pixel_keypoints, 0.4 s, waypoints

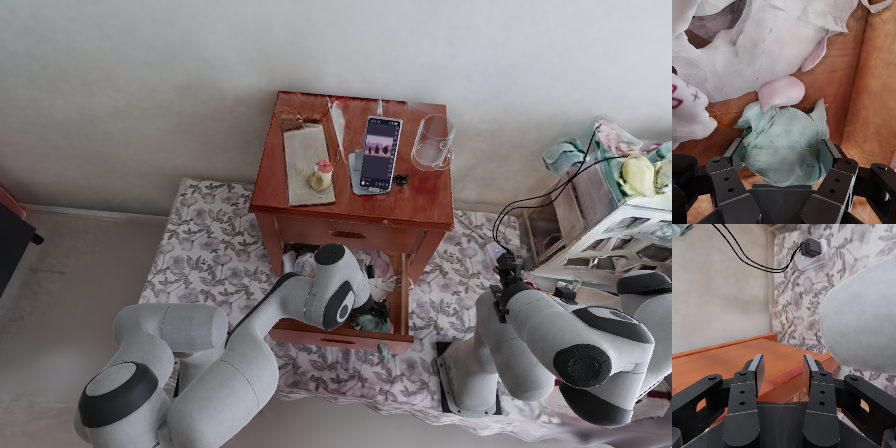R 368 128 844, 5 -22 97, -9 97 23, 35. L 95 268 1032, 33 62 71, 94 -13 -33, 67. Camera 1133, 2 -48 -88

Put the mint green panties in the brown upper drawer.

R683618500663565499658603501 L530613488549644495536646479
